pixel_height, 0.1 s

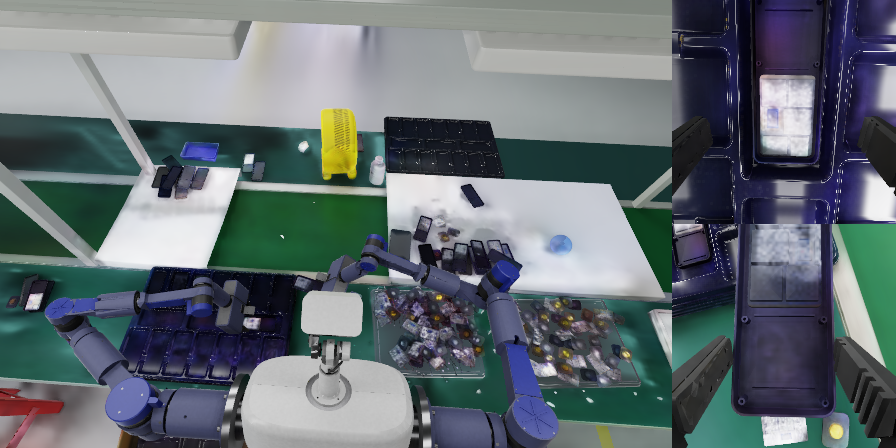R -37 1148 517, -49 86 14, 31 3 95, 51. L -292 1218 435, 26 97 0, -4 1 -100, 73. Camera 1308, 1 83 56, 100 -1 0

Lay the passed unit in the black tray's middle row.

R322288160500500500460 L256308101499506498501
